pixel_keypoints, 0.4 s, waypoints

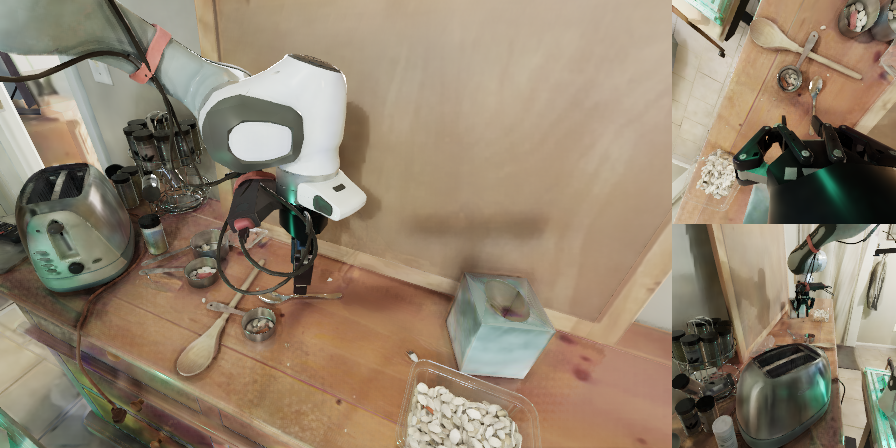R -64 94 576, -13 83 54, -12 -56 82, 49. Camera 528, 6 -82 -57

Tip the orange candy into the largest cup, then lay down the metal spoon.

R466495490462603492460558498
